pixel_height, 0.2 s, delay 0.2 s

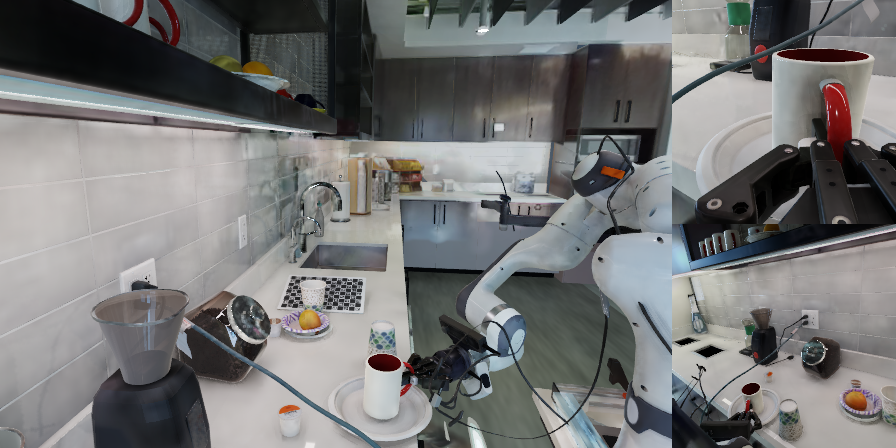R 148 515 801, -89 -1 -45, -45 0 89, 6. Camera 575, 0 20 98, 100 0 0

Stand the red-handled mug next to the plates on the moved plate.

R400380059499500503494
